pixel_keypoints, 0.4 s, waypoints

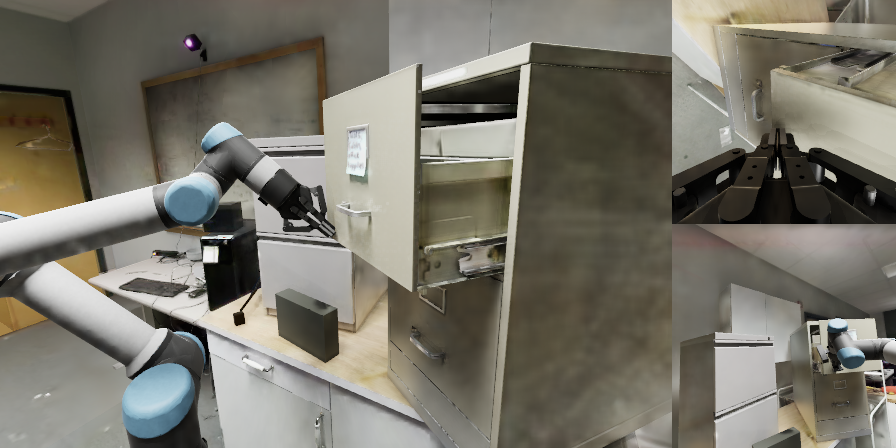R -20 11 728, 76 64 16, 63 -77 8, 1. Camera 650, -4 -97 -23

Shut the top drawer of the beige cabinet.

R461451514501509514505501513
